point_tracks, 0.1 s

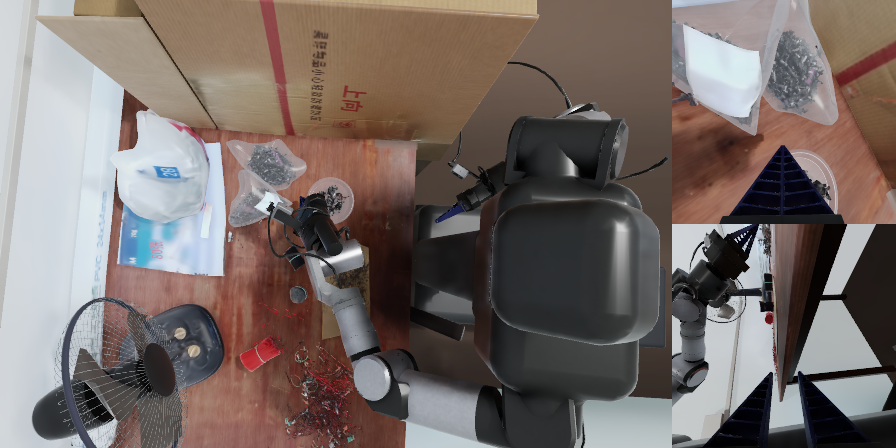R 288 -12 1158, -87 48 8, 10 2 100, 29. L -94 -69 1128, -35 -55 76, 48 -80 -36, 0. Camera 1163, 0 -7 -100
0: (477.2, 198.8, 1.148)
1: (440.1, 219.3, 1.133)
2: (437.5, 219.8, 1.182)
10: (315.1, 222.5, 1.036)
11: (303.2, 195.6, 1.124)
12: (300.0, 201.6, 1.131)

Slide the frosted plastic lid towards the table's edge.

0: (477.2, 198.7, 1.148)
1: (440.1, 219.3, 1.133)
2: (437.5, 219.8, 1.182)
10: (317.0, 222.4, 1.047)
11: (304.8, 194.3, 1.131)
12: (301.8, 200.3, 1.139)
